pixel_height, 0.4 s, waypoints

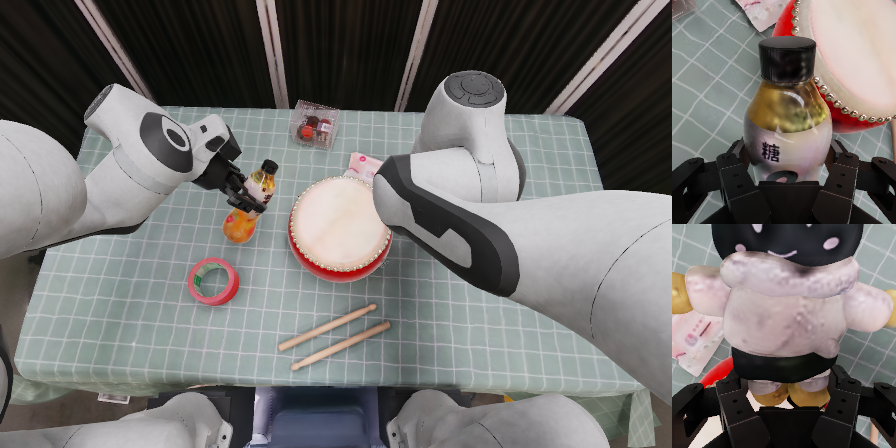R 166 662 305, 1 100 0, 34 0 -94, 63. L -167 705 341, 52 85 -5, 43 -32 -84, 61. Camera 848, 1 93 37, 100 -1 0

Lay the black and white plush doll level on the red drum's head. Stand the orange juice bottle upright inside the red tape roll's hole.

R364210193500500500460 L223226172534518456461
